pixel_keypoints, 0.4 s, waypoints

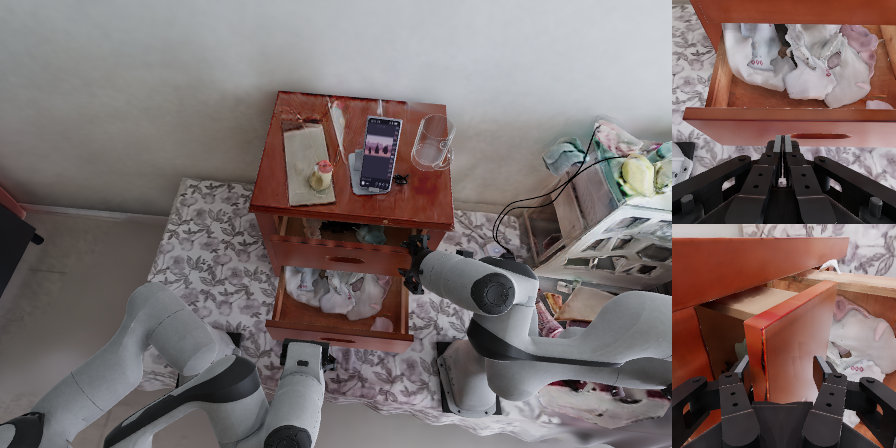R 169 84 908, -26 -9 96, -9 99 6, 52. L -58 292 879, 5 -13 99, 100 9 -3, 1. Camera 1133, 2 -48 -88

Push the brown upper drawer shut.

R594565481571525484568574484 L470722537479684532473684532
